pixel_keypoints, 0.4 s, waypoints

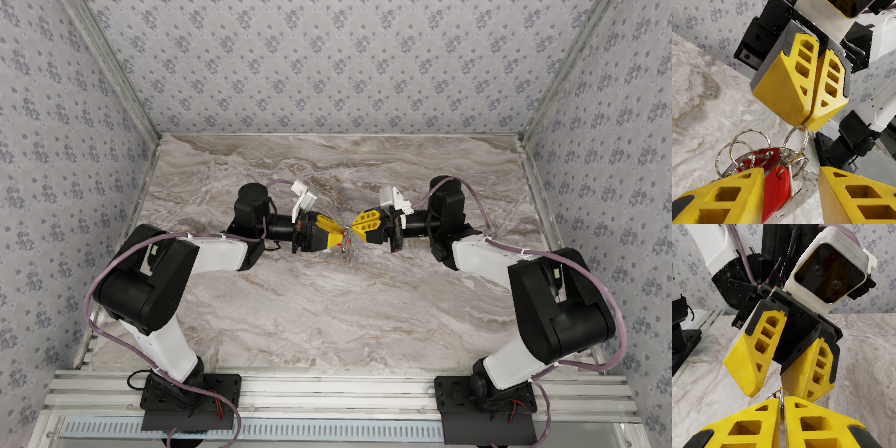R 41 6 778, -100 5 8, -1 -85 53, 2. L 5 22 795, 99 11 0, -5 38 -93, 26. Camera 871, 0 -53 -85

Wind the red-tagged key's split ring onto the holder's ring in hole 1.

R579502501520511503520502499 L446505498503519502503507494
